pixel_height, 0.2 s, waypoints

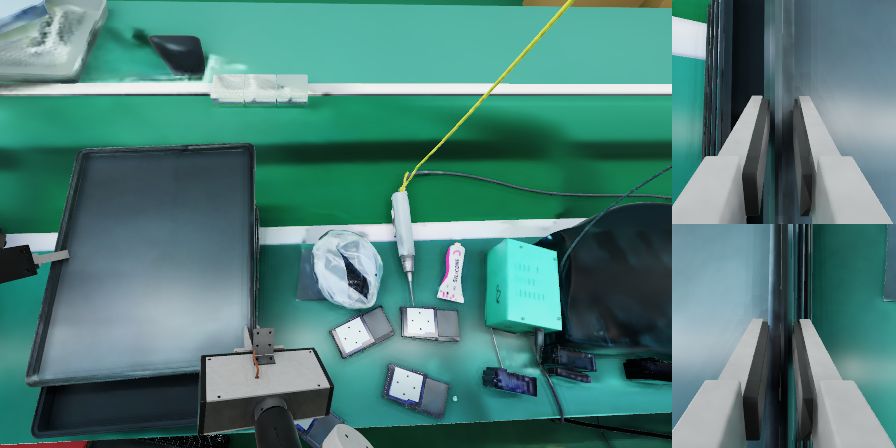R -110 571 69, -32 73 60, 94 33 9, 9. L -445 562 189, 31 80 51, 92 -40 6, 9. Camera 741, 3 91 42, 100 -4 0

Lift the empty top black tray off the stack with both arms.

R254325172502500500491 L058249182502501501491
